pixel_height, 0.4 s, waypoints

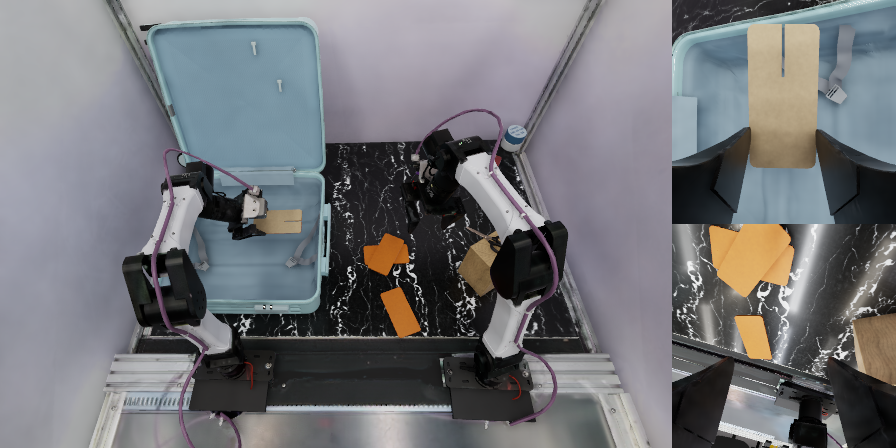R 197 778 503, -20 98 9, 96 17 22, 86. L -216 774 525, 78 60 18, -2 32 -95, 62. Camera 958, -3 83 55, 100 4 0

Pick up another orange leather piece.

R397234104485563487501 L244241099467497511459
